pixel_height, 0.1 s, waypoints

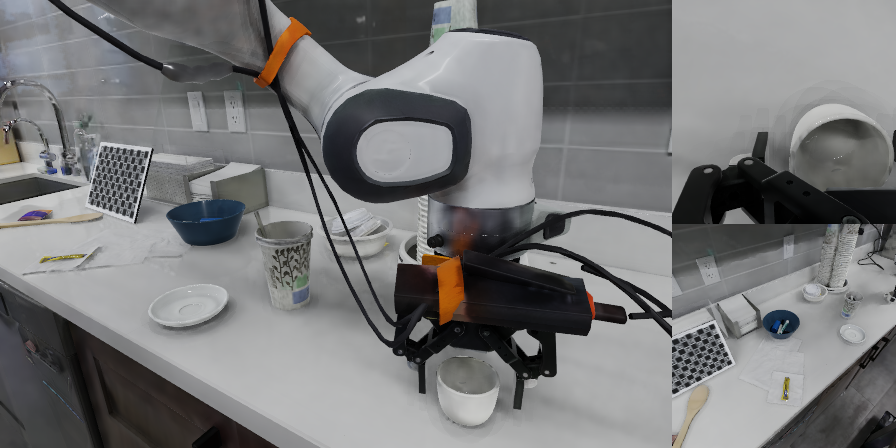R 120 325 370, 0 100 0, -96 0 29, 88. Camera 349, -2 33 94, 100 5 0

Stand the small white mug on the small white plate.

R467395027501500501499
